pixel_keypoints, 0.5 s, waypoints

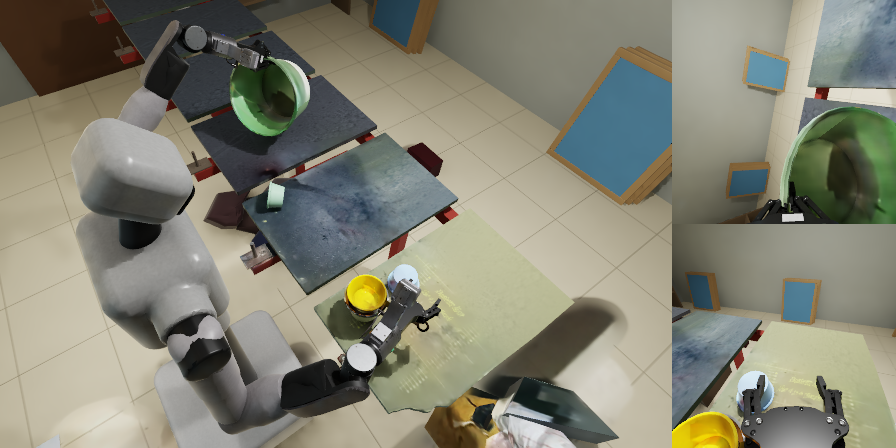R 203 165 923, 62 -42 66, 76 53 -37, 70. L -197 -508 1218, 72 -5 70, -32 86 39, 3. Camera 992, 1 -59 -81

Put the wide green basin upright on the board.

L442272484478301458479294465
